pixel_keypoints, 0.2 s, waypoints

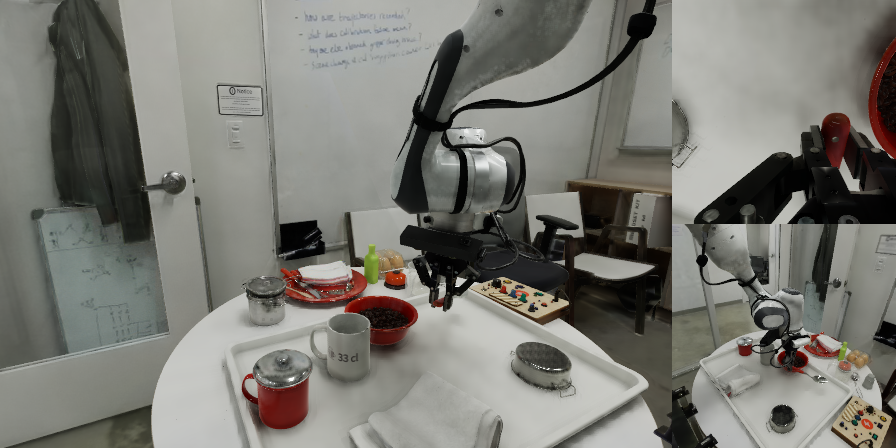R 213 160 712, -2 95 31, -81 -20 55, 17. Camera 446, -1 -97 -25

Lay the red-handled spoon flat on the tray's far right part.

R624579523626651549616648533
